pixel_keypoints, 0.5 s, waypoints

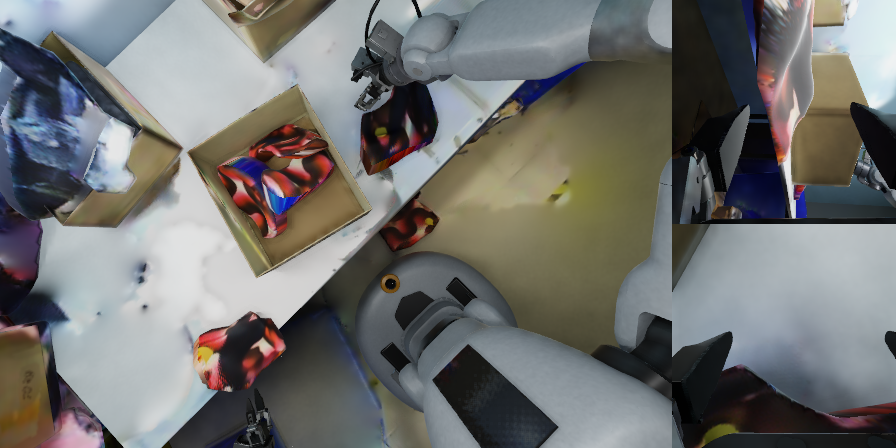R 73 -349 837, -30 -14 94, 48 -88 2, 96. L -230 476 883, -27 -95 12, -5 -11 -99, 67. Camera 926, -3 -4 -100

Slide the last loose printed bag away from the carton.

R551302572520347562541289562 L428824500413767505422749496
